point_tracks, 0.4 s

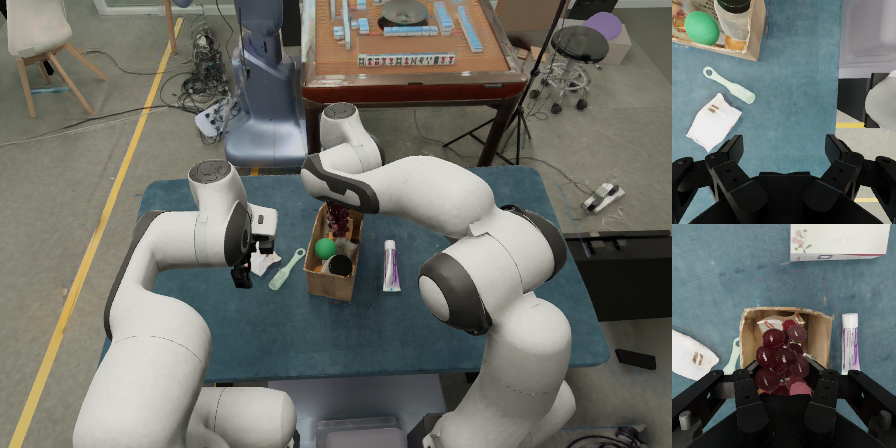R 10 -54 1132, 1 56 83, 98 15 -11, 35. L -198 100 942, 3 57 82, 1 82 -57, 85. Camera 1134, -1 -57 -82
0: (339.6, 175.8, 1.033)
1: (329.7, 203.1, 1.135)
2: (349.4, 206.0, 1.129)
10: (238.3, 238.9, 0.844)
11: (247.3, 288.1, 0.912)
12: (252.3, 247.9, 0.972)

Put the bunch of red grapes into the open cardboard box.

0: (341.2, 179.9, 1.040)
1: (337.4, 207.6, 1.140)
2: (344.6, 208.7, 1.138)
